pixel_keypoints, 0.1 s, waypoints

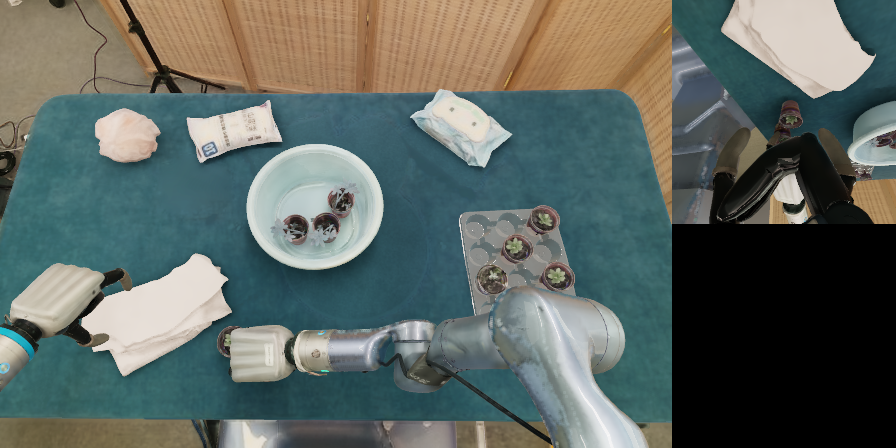R -117 242 763, 4 60 80, -100 8 -1, 51, tips -20 91 124, -36 133 143, -29 81 87, -42 78 75, -55 82 61. L -346 135 689, 52 45 72, 28 -89 35, 70, tips 33 79 128, 49 139 137, 46 76 89, 53 76 66, 69 76 56. Camera 859, -2 -37 -93

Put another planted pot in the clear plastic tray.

R429647469458690473423693473 L203589501293587502266674500t500500500i500499500
